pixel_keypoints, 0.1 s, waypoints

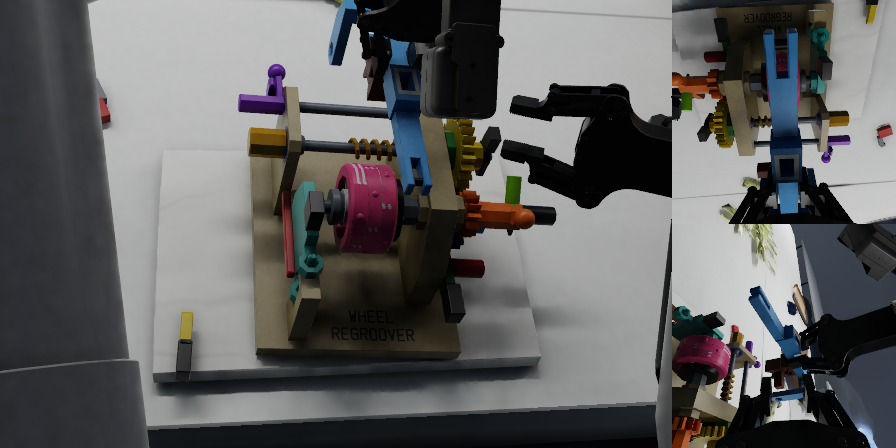R 136 -69 683, -96 -24 16, 11 -83 -54, 29. L 46 -123 719, -20 47 86, -98 -4 -21, 18. Camera 750, 19 -56 -81

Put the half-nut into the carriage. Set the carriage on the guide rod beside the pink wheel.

R790477503619441489641363470 L606117500548261502572263497
